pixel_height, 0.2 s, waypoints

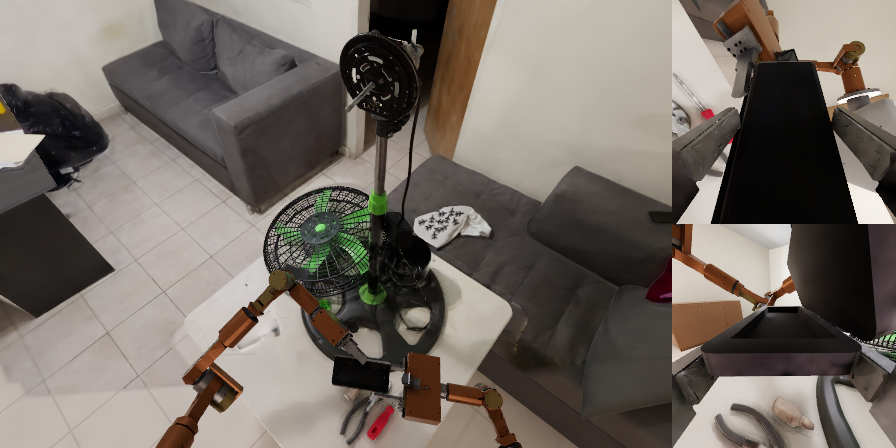R 97 991 279, -99 -1 17, 17 0 99, 63. L 49 942 323, 71 24 -66, -8 -91 -41, 64. Base. Head 0 60. Camera 1187, -1 78 63, 100 2 0

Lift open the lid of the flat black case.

R380380196501500501493 L362355244481500503497 B500500500 E500499
